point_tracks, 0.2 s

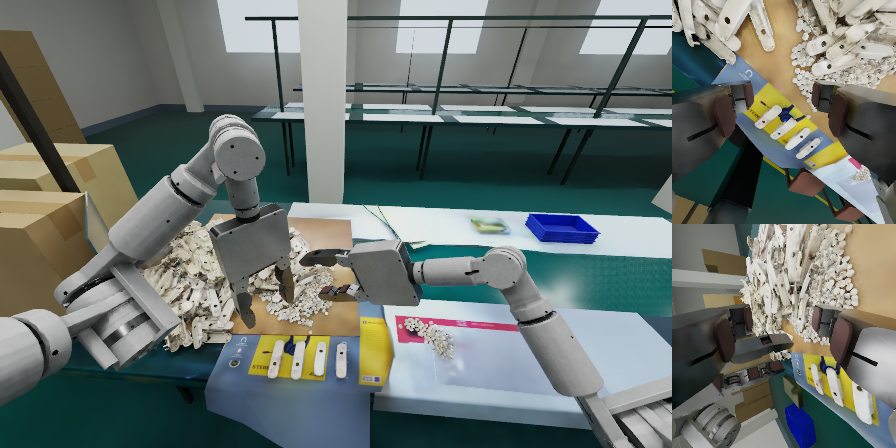R -57 145 759, -78 15 61, 40 87 29, 101. L -174 219 715, 0 83 56, 76 -36 54, 101. Base. Camera 662, 0 -83 -55
0: (350.4, 275.3, 0.686)
1: (305.8, 258.5, 0.742)
2: (324.1, 294.2, 0.777)
10: (261.8, 274.9, 0.648)
11: (288.8, 296.6, 0.747)
12: (247.0, 321.3, 0.683)
base: (0.000, 0.000, 0.000)

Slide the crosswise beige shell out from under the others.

0: (350.4, 275.3, 0.686)
1: (305.8, 258.4, 0.741)
2: (324.1, 294.2, 0.777)
10: (258.0, 269.1, 0.667)
11: (280.5, 288.5, 0.775)
12: (247.6, 318.7, 0.690)
